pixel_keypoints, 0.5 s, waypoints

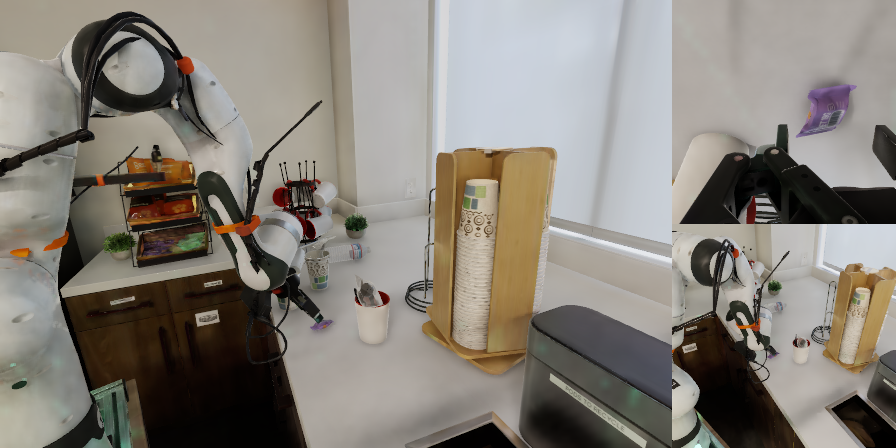R -61 242 884, 51 72 47, -53 -18 83, 66. Camera 521, -6 -96 -27

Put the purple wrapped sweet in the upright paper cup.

R458609522490661520474637525
